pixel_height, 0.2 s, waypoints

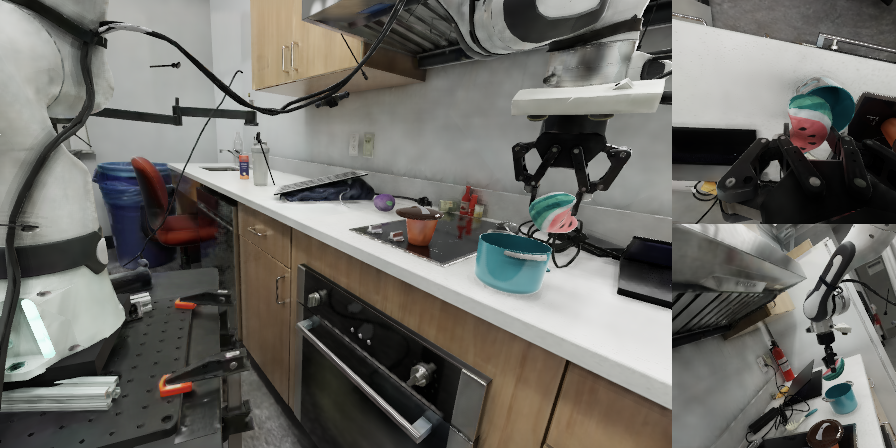R 348 79 464, 13 98 15, -74 -1 67, 51. Camera 233, 1 26 96, 100 -5 0

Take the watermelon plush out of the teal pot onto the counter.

R598219144521499481460
